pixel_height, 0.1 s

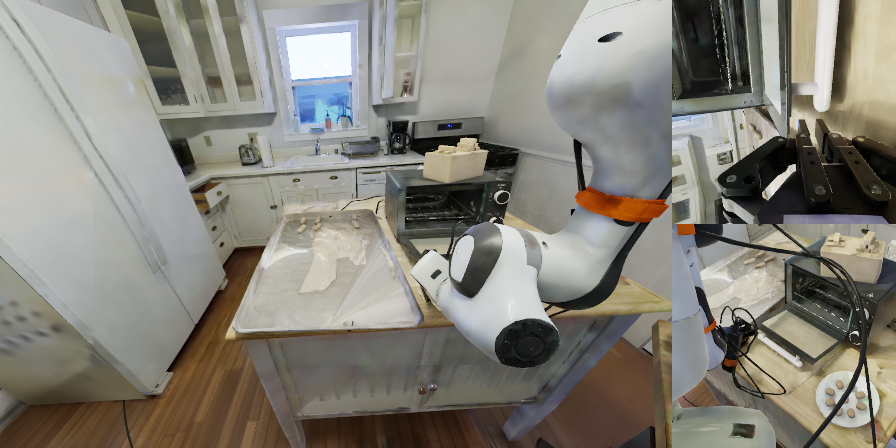R 209 394 455, 1 43 90, -1 90 -43, 14. Camera 428, -3 47 88, 100 7 0

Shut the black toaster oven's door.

R421254074490500500501
